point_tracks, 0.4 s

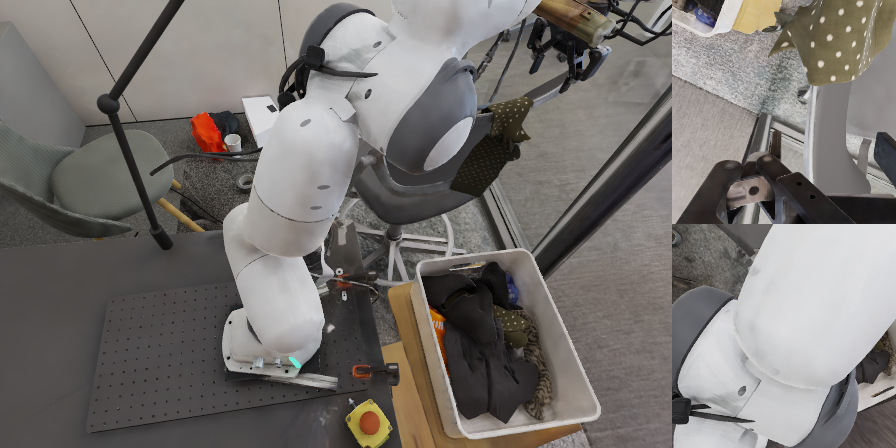R 422 -287 772, 0 55 83, -55 -69 46, 70. Camera 1028, 0 -56 -83
0: (579.7, 19.9, 0.672)
1: (567.2, 91.8, 0.751)
2: (530.6, 68.3, 0.793)

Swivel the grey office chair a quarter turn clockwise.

0: (589.3, 13.5, 0.674)
1: (576.1, 85.9, 0.753)
2: (538.5, 62.9, 0.795)
